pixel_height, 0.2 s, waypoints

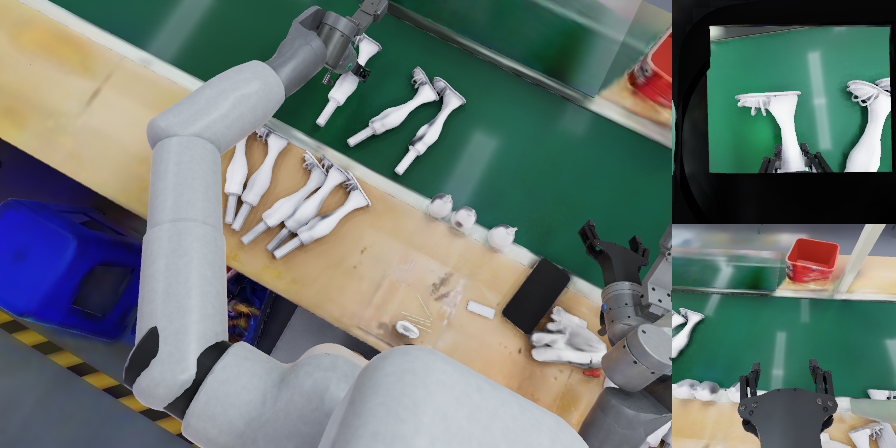R 473 758 139, 31 58 75, 93 -1 -37, 72. L 42 921 537, 21 92 32, 85 0 -53, 30. Camera 962, 0 98 20, 100 0 0

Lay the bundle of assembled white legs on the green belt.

L354076028500500500470
